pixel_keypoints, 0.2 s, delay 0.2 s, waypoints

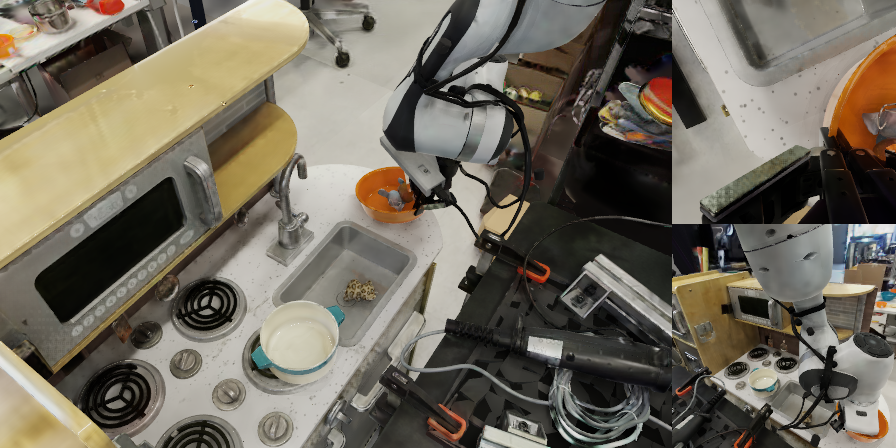R 161 -30 1021, -17 64 75, -53 -70 49, 3. Camera 867, 0 -67 -74

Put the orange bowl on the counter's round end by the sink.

R597420524580490522575481519
